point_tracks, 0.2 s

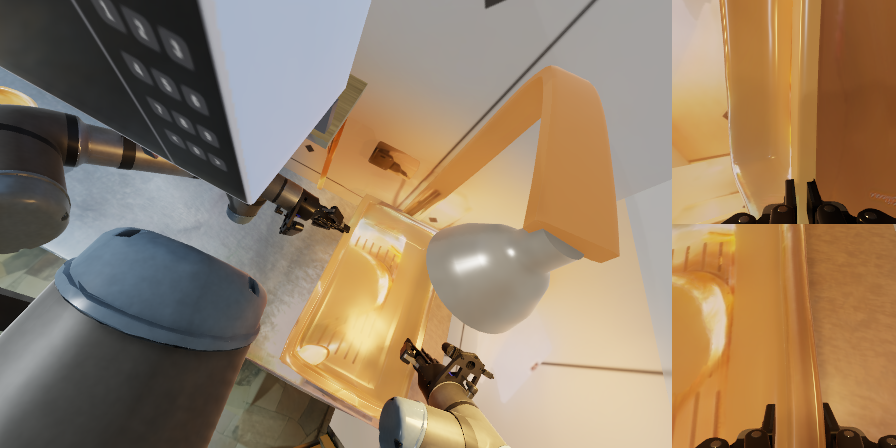R 202 319 630, -6 -9 99, 84 54 10, 33. L 26 15 717, 80 47 38, -52 21 83, 11. Camera 772, 27 -49 -83
0: (435.5, 380.6, 0.511)
1: (405.4, 341.8, 0.627)
2: (421.9, 351.8, 0.633)
10: (310.7, 209.0, 0.671)
11: (341.8, 230.1, 0.730)
12: (347.6, 228.0, 0.705)

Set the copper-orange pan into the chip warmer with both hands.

0: (434.6, 380.7, 0.515)
1: (410.1, 345.4, 0.633)
2: (416.3, 349.1, 0.635)
10: (310.7, 209.6, 0.678)
11: (342.5, 230.0, 0.733)
12: (346.2, 228.6, 0.716)
